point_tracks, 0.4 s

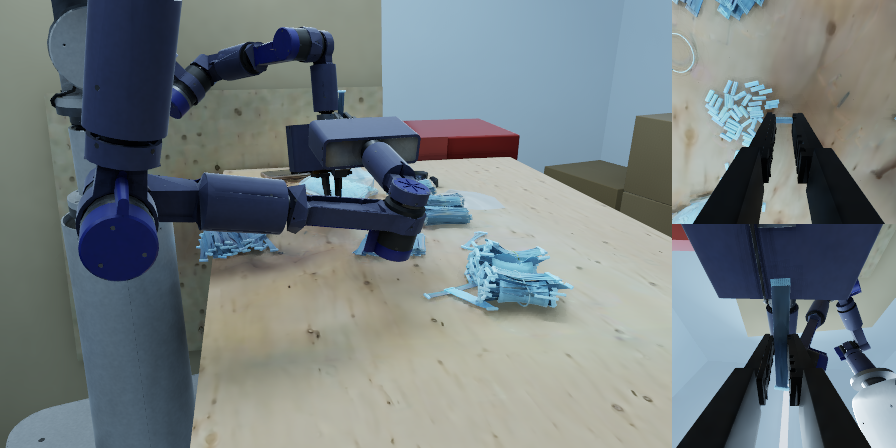R 10 -175 961, -29 -48 83, -96 10 -28, 9. L -4 -40 1073, 8 98 17, -93 13 -34, 12. Camera 365, 0 -94 -33
0: (366.3, 145.2, 0.861)
1: (350.4, 118.6, 0.965)
2: (333.8, 119.5, 0.957)
10: (328.6, 137.7, 1.053)
11: (325.6, 203.5, 1.068)
12: (341.5, 201.5, 1.079)

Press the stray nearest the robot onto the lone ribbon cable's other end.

0: (366.2, 145.2, 0.861)
1: (348.8, 118.7, 0.964)
2: (335.4, 119.4, 0.958)
10: (324.3, 129.1, 1.075)
11: (326.9, 192.5, 1.057)
12: (340.9, 191.1, 1.067)
